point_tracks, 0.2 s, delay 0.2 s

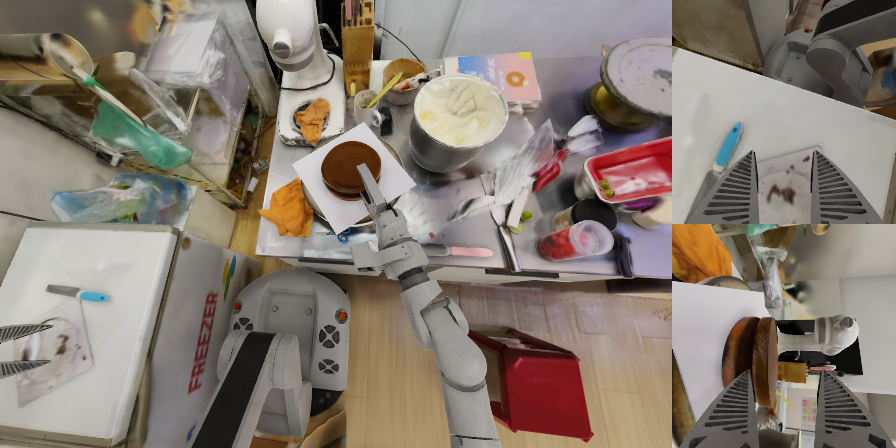R 67 -100 582, -32 -83 46, -14 -43 -89, 88. L -713 295 588, 31 22 93, 27 91 -30, 72. Camera 731, -9 -29 -95
0: (384.4, 223.5, 0.527)
1: (364.5, 194.4, 0.630)
2: (362.7, 167.9, 0.534)
10: (-45.1, 360.6, 0.476)
11: (40.3, 366.1, 0.574)
12: (43.9, 325.6, 0.602)

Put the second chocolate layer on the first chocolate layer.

0: (394.0, 245.9, 0.500)
1: (371.8, 214.4, 0.612)
2: (370.0, 185.7, 0.506)
10: (-45.1, 360.6, 0.477)
11: (40.3, 366.0, 0.574)
12: (43.9, 325.8, 0.602)
